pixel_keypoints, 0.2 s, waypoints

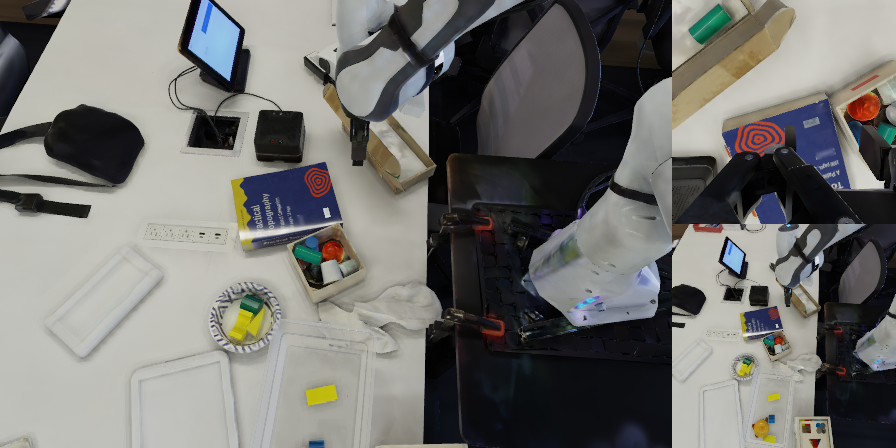R 45 -145 855, 0 54 84, -6 84 -54, 51. Camera 933, 2 -48 -88

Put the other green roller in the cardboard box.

R505357468512402473504448470
